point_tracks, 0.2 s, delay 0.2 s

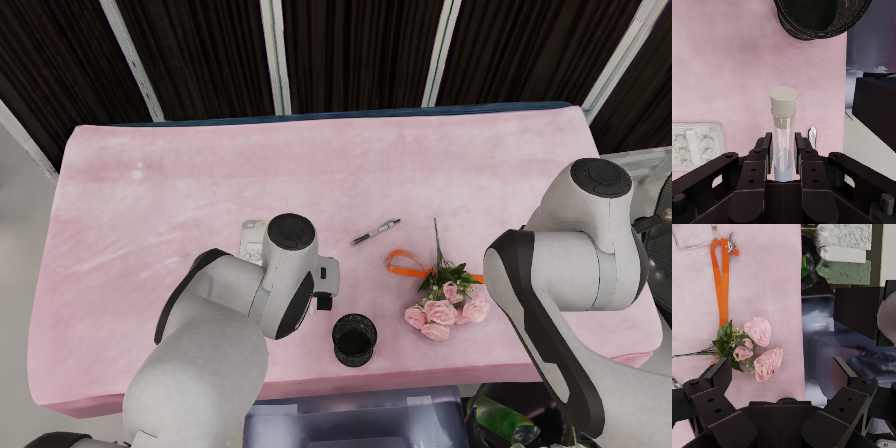R 312 107 919, 0 50 87, 0 87 -50, 85. L -99 169 1066, -11 49 87, -2 87 -49, 19. Camera 1158, -1 -47 -88
0: (543.0, 255.6, 0.815)
1: (514.9, 259.5, 0.945)
2: (525.2, 316.8, 0.893)
10: (287.4, 286.4, 0.962)
11: (285.1, 319.3, 1.056)
12: (286.3, 300.7, 1.075)

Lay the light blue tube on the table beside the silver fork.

10: (272.0, 293.7, 1.018)
11: (259.4, 318.5, 1.113)
12: (259.9, 309.2, 1.123)
